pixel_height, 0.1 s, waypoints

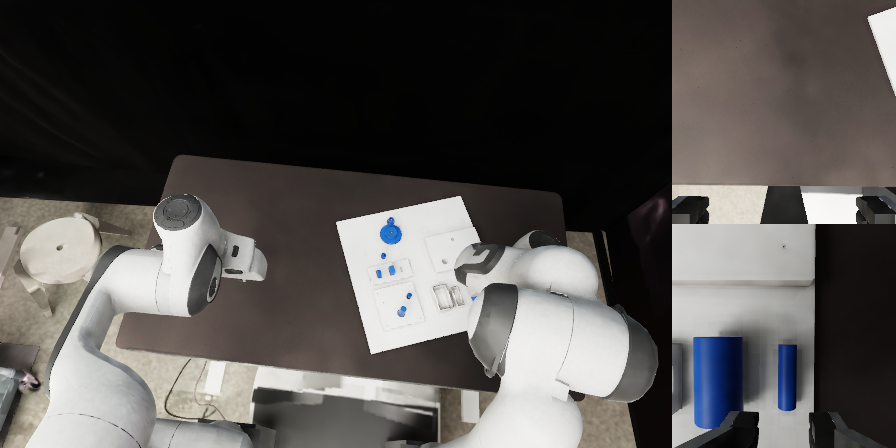R 437 1127 371, 0 100 0, 97 0 23, 27. L -223 879 315, 0 100 1, 99 0 -10, 78. Camera 1189, 1 90 44, 100 -1 0

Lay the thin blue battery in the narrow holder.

R498288055500500500502
